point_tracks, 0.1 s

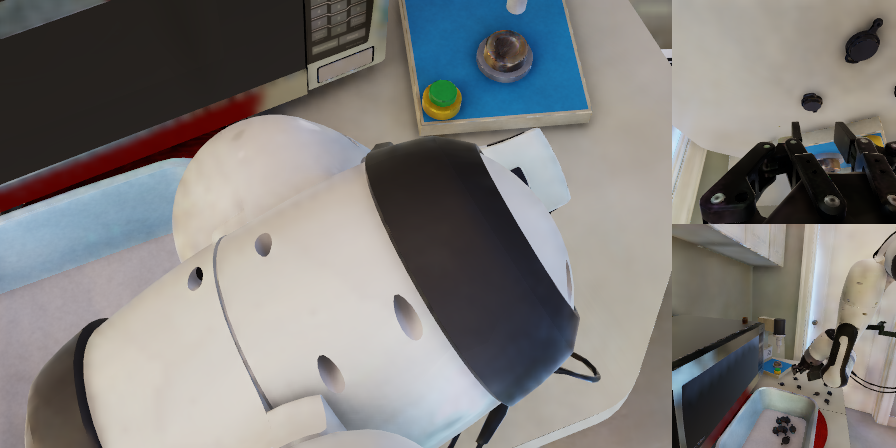R 147 -42 1047, 28 -16 95, -90 -38 21, 37. Camera 954, 0 -47 -88
0: (468.8, 196.3, 0.933)
1: (517.4, 191.0, 1.041)
2: (461.8, 169.0, 1.053)

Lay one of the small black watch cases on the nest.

0: (469.1, 197.7, 0.934)
1: (517.9, 192.5, 1.042)
2: (462.0, 170.2, 1.054)
